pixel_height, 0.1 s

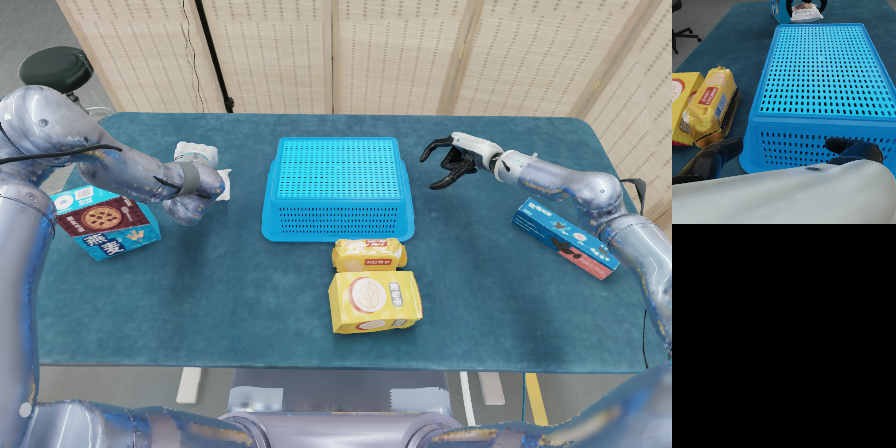R 195 571 536, -86 50 -12, -10 6 99, 73, tips -7 85 130, -16 145 142, -21 81 86, -34 82 69, -52 82 66. L -285 630 546, -5 100 -3, -17 2 99, 65, tips -6 84 129, 8 138 145, 16 75 90, 28 82 72, 46 81 66. Camera 704, 0 82 58, 100 0 0

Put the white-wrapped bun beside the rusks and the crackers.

R430173133500500500507t500500500i500499500 L214196079500500500496t500499501
